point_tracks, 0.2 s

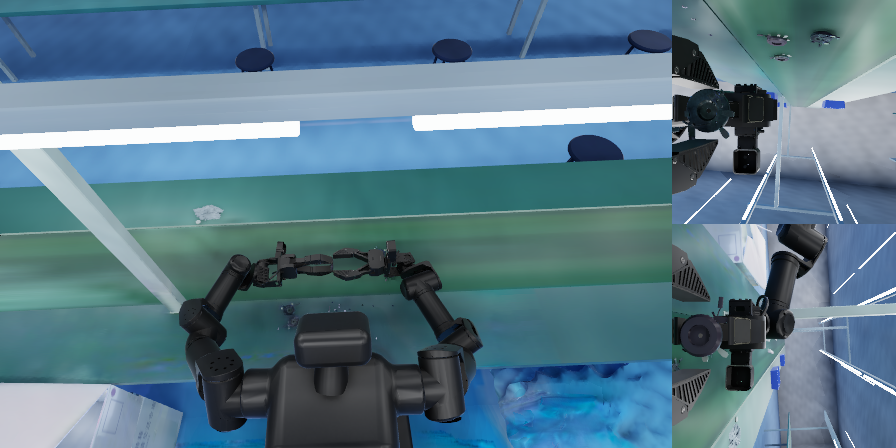R -5 144 1325, -100 4 1, -3 -78 62, 65. L -20 145 1318, 100 -5 0, -3 -62 -79, 49. Camera 1324, -3 -57 -82
0: (368.3, 263.0, 1.324)
1: (335.0, 274.7, 1.299)
2: (334.4, 254.4, 1.351)
10: (296.5, 266.2, 1.318)
11: (329.8, 259.4, 1.291)
12: (330.7, 269.8, 1.345)

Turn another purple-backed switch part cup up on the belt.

0: (372.6, 262.2, 1.321)
1: (339.4, 274.5, 1.297)
2: (338.6, 254.3, 1.353)
10: (293.6, 265.9, 1.316)
11: (327.3, 261.1, 1.299)
12: (327.6, 268.4, 1.337)
